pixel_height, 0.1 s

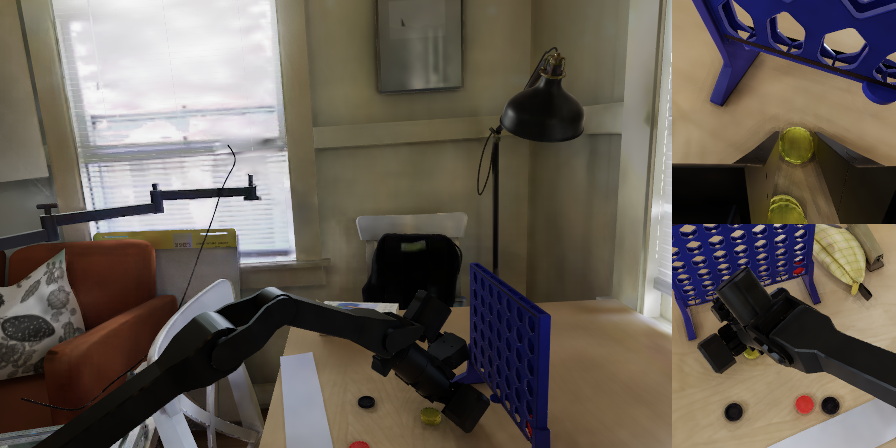R 188 472 704, 60 75 29, 43 0 -90, 27. Camera 486, -1 19 98, 100 6 0

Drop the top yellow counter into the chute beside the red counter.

R457403023500500500495
